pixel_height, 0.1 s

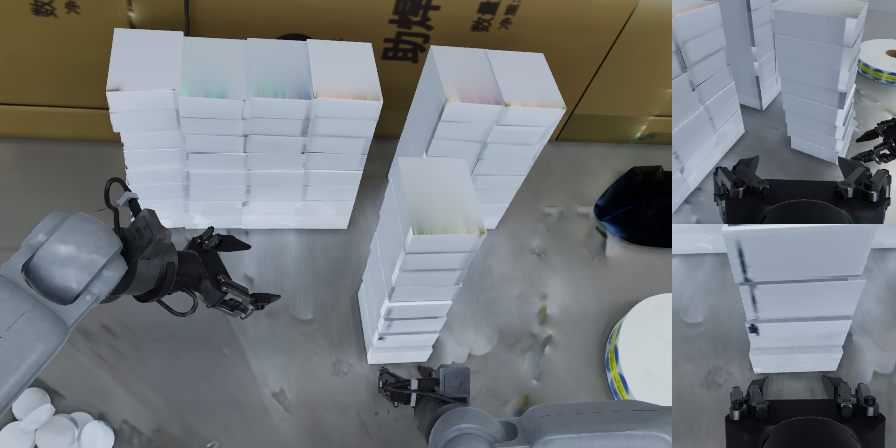R 261 990 455, -7 75 66, 99 0 11, 63. L 15 774 487, 70 58 42, 51 0 -86, 89. Camera 1010, 12 79 60, 99 -15 0

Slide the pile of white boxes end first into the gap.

R401370020500500500499 L262272236500500500500
